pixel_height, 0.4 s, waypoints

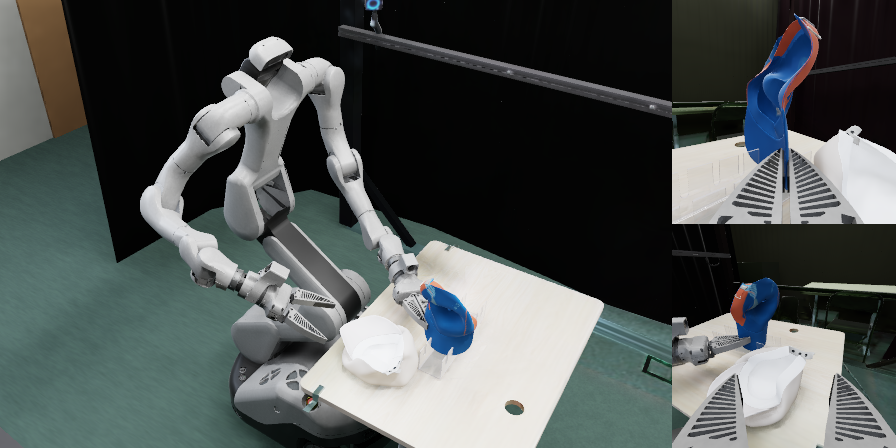R -23 1141 1222, 89 42 -15, -17 0 -99, 119. L 253 1231 1311, 25 5 -97, -97 -4 -25, 5. Base. Camera 1321, 0 56 83, 100 0 0

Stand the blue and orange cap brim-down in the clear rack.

R327321180502501499454 L428325084500500500521 B500500500
